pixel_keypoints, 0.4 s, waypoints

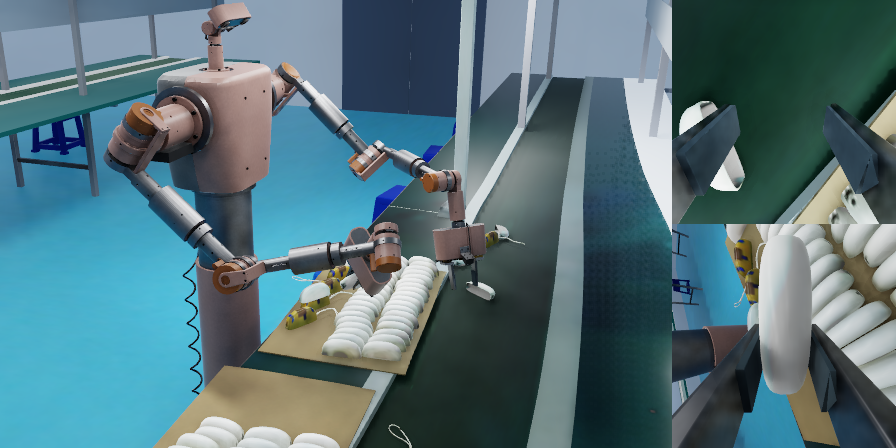R 46 138 1772, -21 43 88, 46 84 -29, 26. L 357 164 1993, 12 99 9, -96 13 -25, 58. Camera 883, 0 -94 -34

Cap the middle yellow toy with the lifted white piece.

R530555500516578498521588502 L641517526635581527652573536
